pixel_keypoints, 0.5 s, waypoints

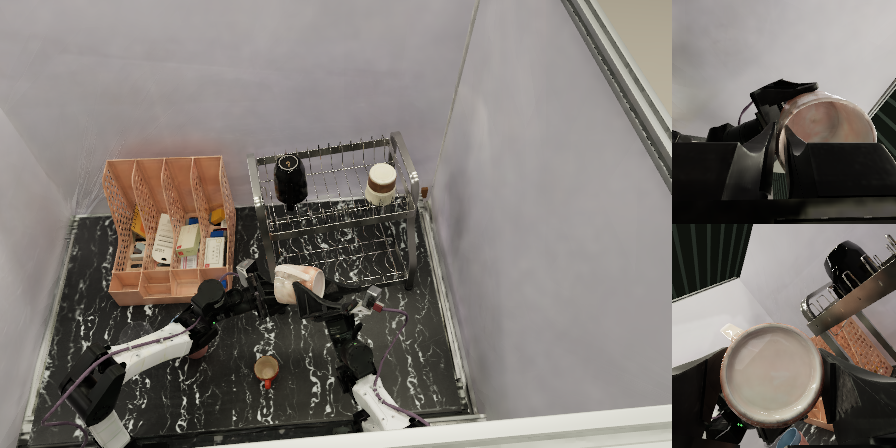R -60 123 1191, -32 -95 -8, 34 -19 92, 88. L -101 162 1243, 93 -31 20, -14 -80 -58, 7. Camera 1419, 0 -57 -82

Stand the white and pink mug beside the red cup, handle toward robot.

R498663495468593509495579509 L391635524441612527442620525
